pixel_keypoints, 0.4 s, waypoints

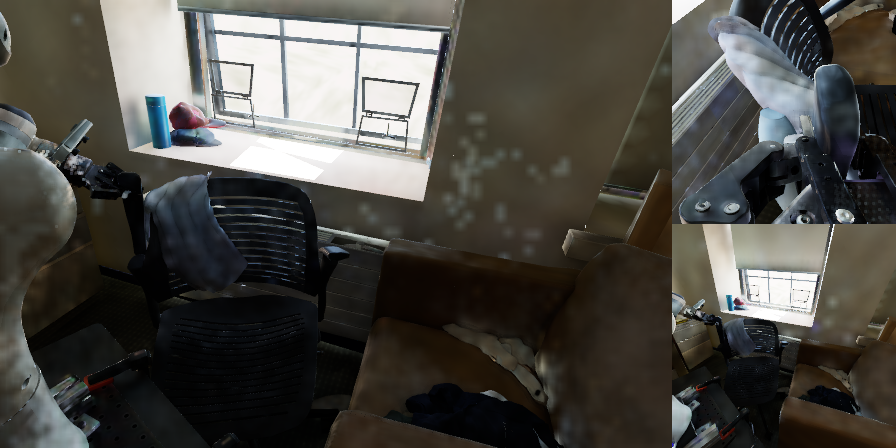R -520 -82 979, 83 35 44, 15 63 -77, 25. Camera 807, 7 -88 -47

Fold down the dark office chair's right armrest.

R241456446299471452297481476
